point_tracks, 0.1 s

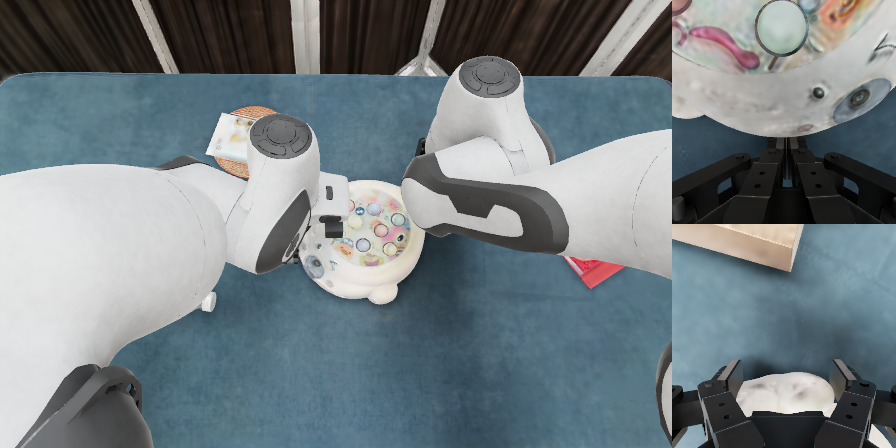R 174 -54 863, 0 35 94, 39 86 -32, 66. L -76 33 839, -5 40 92, 4 92 -40, 1. Camera 815, 2 -37 -93
0: (449.4, 161.5, 0.750)
1: (423.5, 173.2, 0.876)
2: (445.8, 214.2, 0.849)
10: (289.0, 213.7, 0.729)
11: (291.8, 248.8, 0.834)
12: (291.7, 237.2, 0.843)

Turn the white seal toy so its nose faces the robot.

0: (425.5, 154.3, 0.769)
1: (398.3, 170.4, 0.893)
2: (427.7, 206.0, 0.867)
10: (286.1, 229.9, 0.709)
11: (293.0, 261.1, 0.817)
12: (290.4, 250.1, 0.824)
